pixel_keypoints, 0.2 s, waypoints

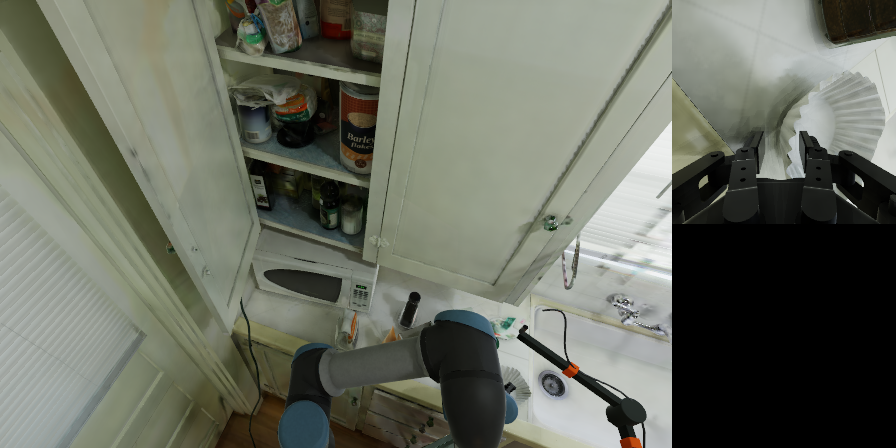R 539 578 1212, 34 32 88, 68 -73 0, 32. Camera 1322, 1 -65 -76

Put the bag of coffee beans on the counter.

R663765474656767476665753476
